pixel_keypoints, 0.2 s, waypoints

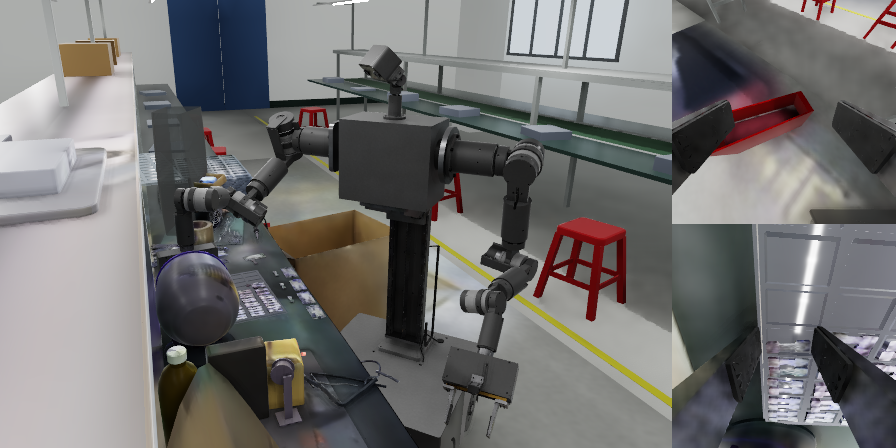R -400 218 1481, 1 94 33, 89 -16 43, 42. L 296 449 1189, -34 85 -40, -89 -15 44, 86. Base. Head -43 49. Camera 730, 0 -94 -34

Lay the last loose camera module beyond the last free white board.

R354558500349619501367614498 L643722500608787500655810500 B500500500 E501500
